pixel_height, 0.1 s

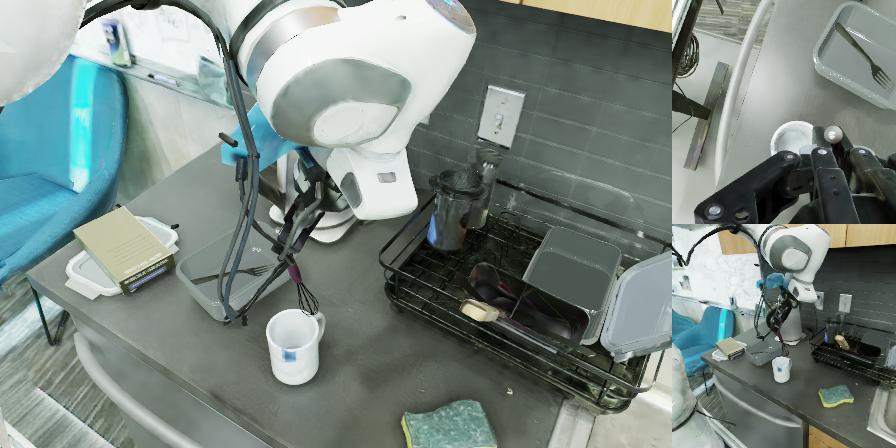R -64 447 472, -44 89 15, 30 -2 95, 10. Camera 695, 0 66 75, 100 0 0

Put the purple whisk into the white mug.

R274247248497506498491
